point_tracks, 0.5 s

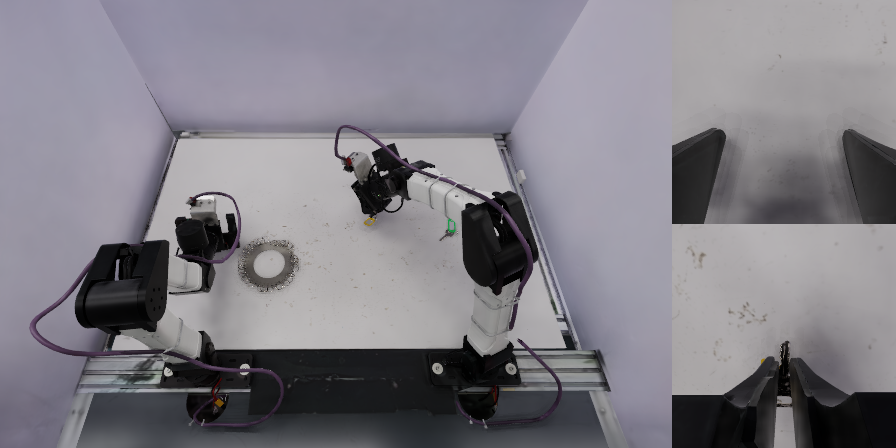R 85 -47 937, -46 13 88, 63 -65 42, 7. L -337 18 944, -13 -55 83, 99 -8 10, 85. Camera 851, 0 -52 -86
0: (392.3, 199.0, 0.832)
1: (363.3, 210.4, 0.931)
2: (369.1, 204.3, 0.943)
10: (208.5, 257.1, 0.845)
11: (235.7, 228.9, 0.949)
12: (197.2, 231.9, 0.939)

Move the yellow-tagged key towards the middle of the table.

0: (365.9, 216.4, 0.801)
1: (339.6, 221.2, 0.903)
2: (344.5, 216.6, 0.911)
